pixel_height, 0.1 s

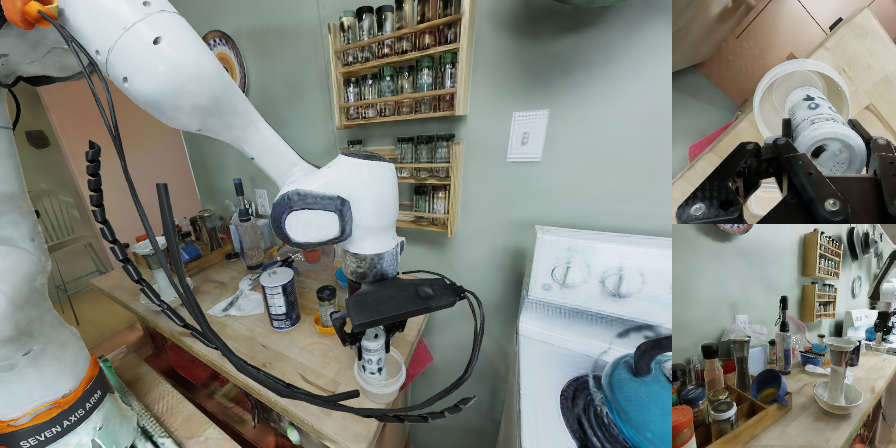R 33 384 369, -2 100 3, -97 -1 -24, 48. Camera 482, -3 35 94, 100 9 0

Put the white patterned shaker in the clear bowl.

R378359077498500498459
